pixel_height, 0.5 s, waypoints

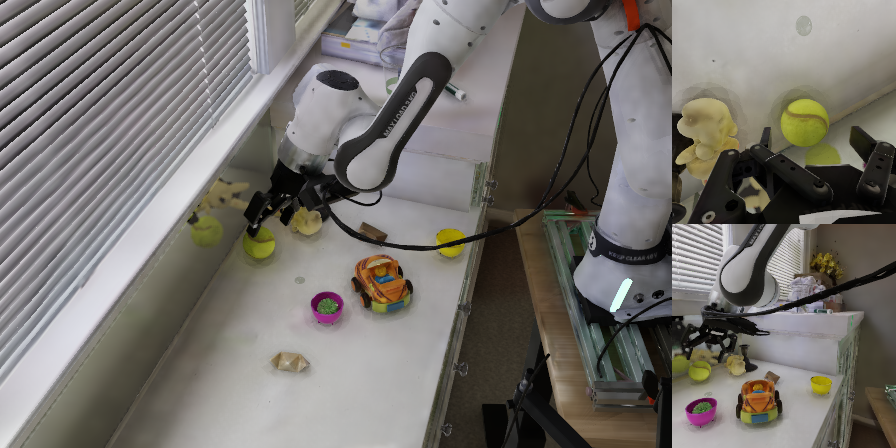R -131 890 1046, -40 92 -2, -62 -29 -73, 88. Camera 959, 0 64 77, 100 0 0

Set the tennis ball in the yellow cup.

R260244031501500501501
